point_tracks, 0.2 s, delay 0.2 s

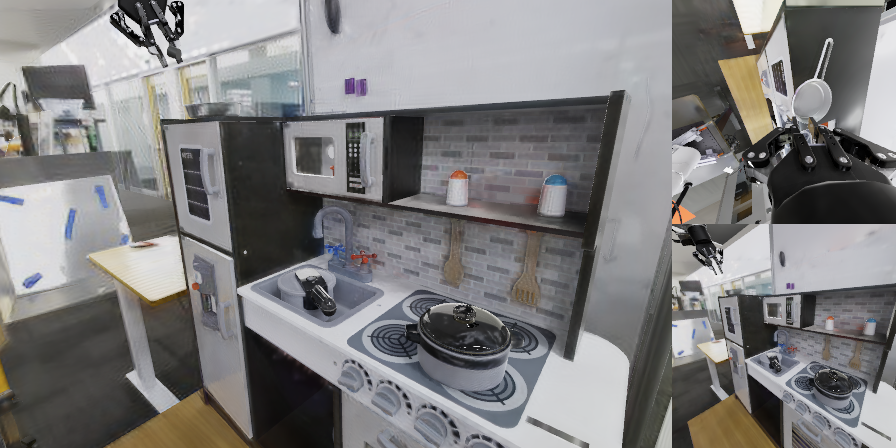R -325 -324 646, 29 85 44, 75 -49 45, 26. Camera 405, -2 -96 -27
0: (135.7, -12.6, 0.593)
1: (158.3, 61.8, 0.635)
2: (181.1, 55.7, 0.656)

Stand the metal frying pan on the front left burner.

0: (132.1, -13.3, 0.593)
1: (154.7, 61.3, 0.635)
2: (178.3, 54.7, 0.652)
